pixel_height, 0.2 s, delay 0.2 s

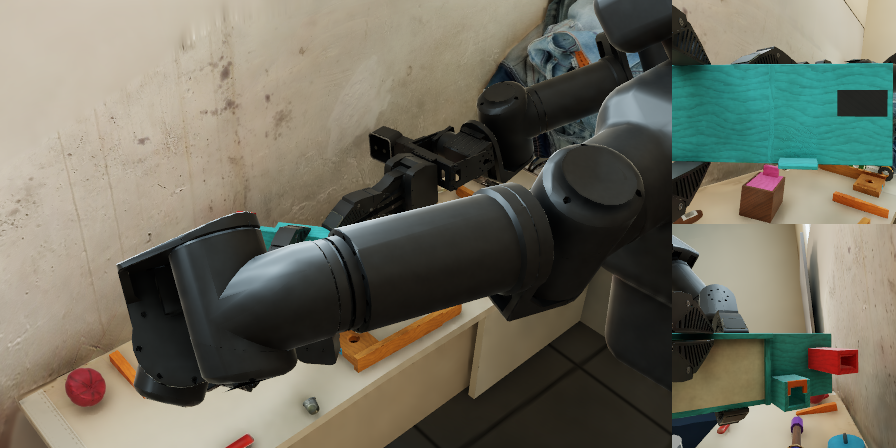R 0 713 912, -74 2 -67, 9 99 -7, 6. L -42 755 909, 32 3 95, 10 99 -7, 82. Camera 904, 0 61 79, 100 0 0

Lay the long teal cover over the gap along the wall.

R335228192500500500494 L305253150500500500517
